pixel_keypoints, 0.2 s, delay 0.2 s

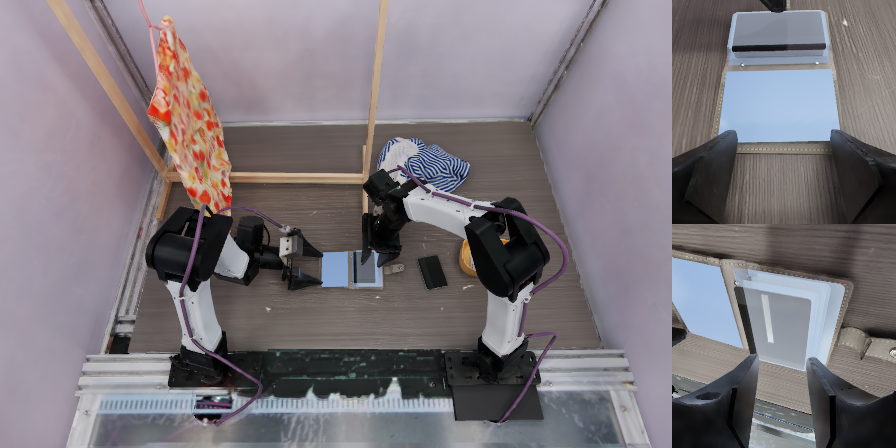R 88 88 1007, -27 48 83, 96 15 22, 36. L -44 109 1026, 98 9 15, 0 87 -50, 71. Camera 968, -2 -50 -87

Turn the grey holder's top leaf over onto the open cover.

R555522502526552501546556502 L435558500482586502483540498
